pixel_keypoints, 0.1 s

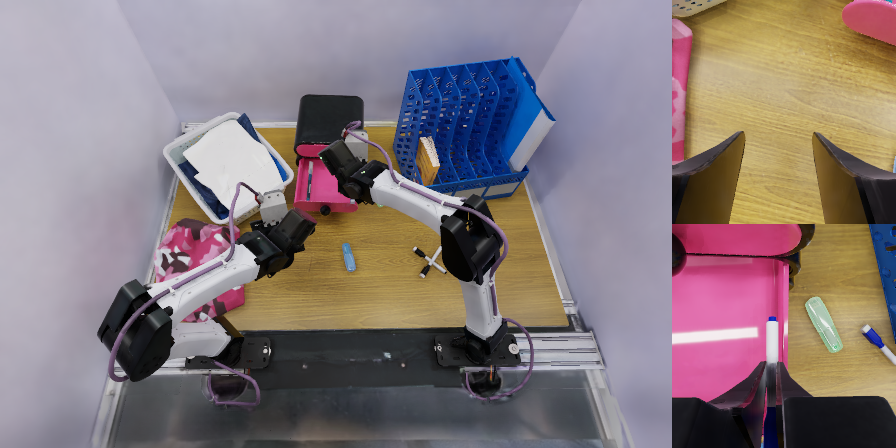R 46 -115 1011, 5 -34 94, 100 0 -6, 8. L -142 42 946, -18 -30 94, 96 -25 11, 56. Camera 962, 0 -49 -87

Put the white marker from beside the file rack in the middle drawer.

R512442493508421490516422491 L447551500460519501430531500
